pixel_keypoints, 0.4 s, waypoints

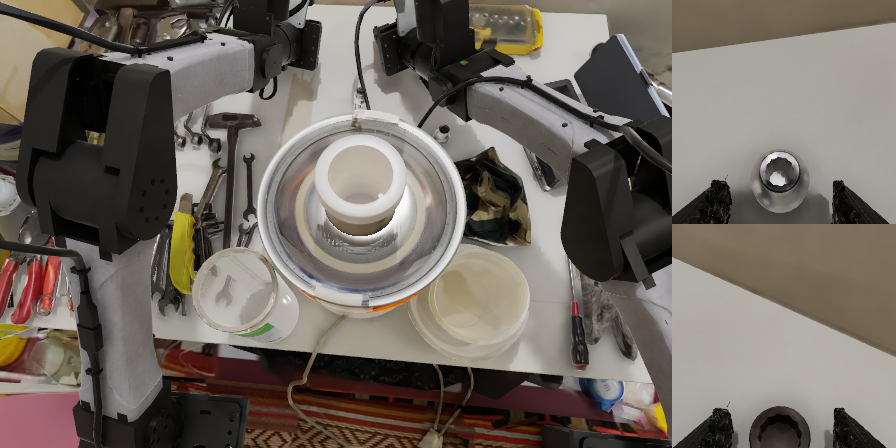R 88 -325 716, -34 -59 73, 91 -41 9, 41. L -55 -312 713, 24 -47 85, 96 25 -13, 42. Camera 600, -4 -33 -94

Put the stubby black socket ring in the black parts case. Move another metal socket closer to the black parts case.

R583245514535222514564205513 L445231518489221513452211514
